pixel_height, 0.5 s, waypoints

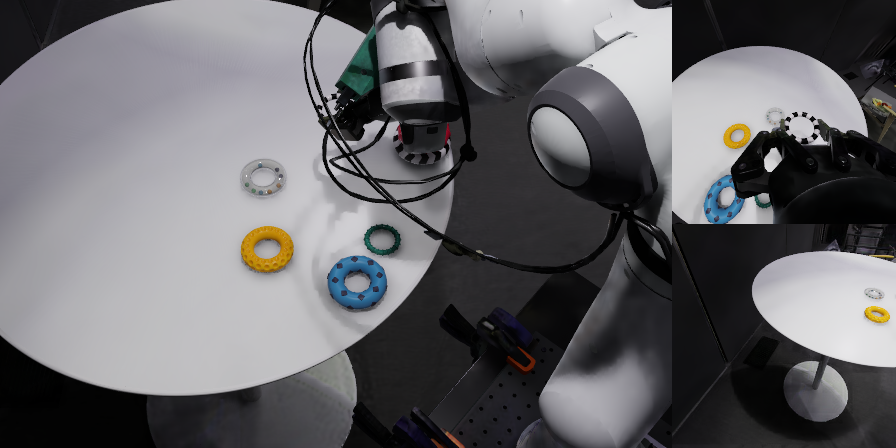R 4 948 891, -64 65 41, 46 -11 88, 60. Camera 1158, 0 82 58, 100 -1 0

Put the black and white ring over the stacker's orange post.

R424064225515474520470
